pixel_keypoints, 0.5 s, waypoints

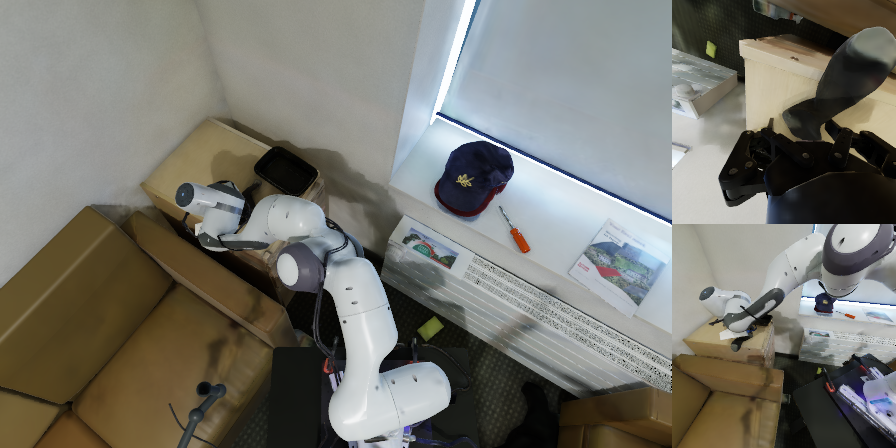R -325 -29 1498, 25 15 96, -94 -18 28, 89. Camera 1365, 0 -46 -89

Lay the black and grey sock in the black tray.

R394479527425490526395483525
